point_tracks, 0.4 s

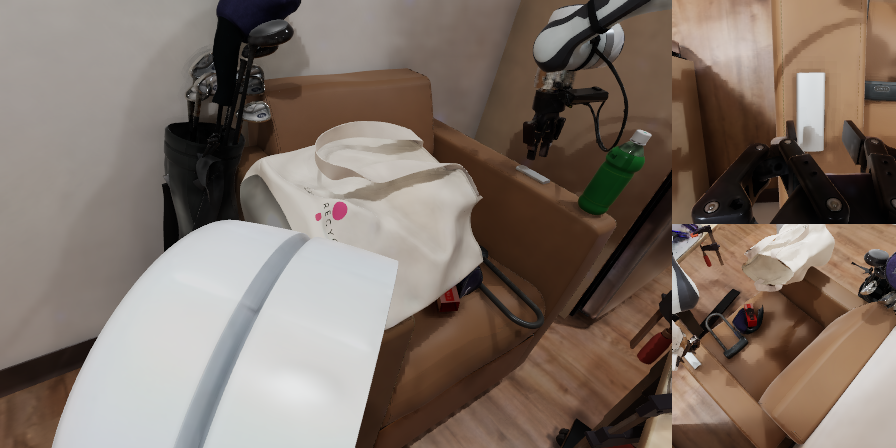R 543 -188 1030, 2 89 45, -87 23 -43, 46. Camera 482, 9 -79 -60
0: (548.1, 108.2, 0.976)
1: (545.4, 152.2, 1.044)
2: (529.6, 156.0, 1.016)

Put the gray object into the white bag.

0: (547.3, 114.9, 0.979)
1: (544.6, 158.3, 1.048)
2: (528.9, 162.2, 1.019)
